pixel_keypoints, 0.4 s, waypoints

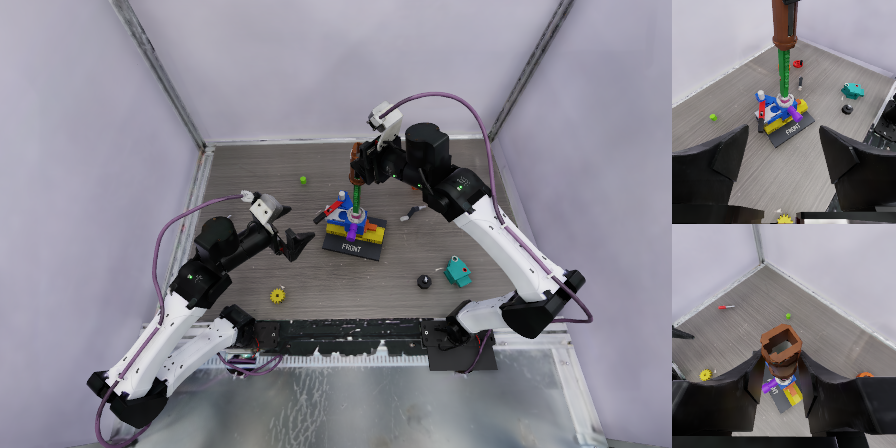R 58 -149 722, -66 -46 59, 72 -62 32, 40. L -89 -6 737, 75 -52 41, 66 65 -38, 89. Camera 956, -3 -49 -87

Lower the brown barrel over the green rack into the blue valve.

R563446545521420549527413531 L418538500478521498448473502
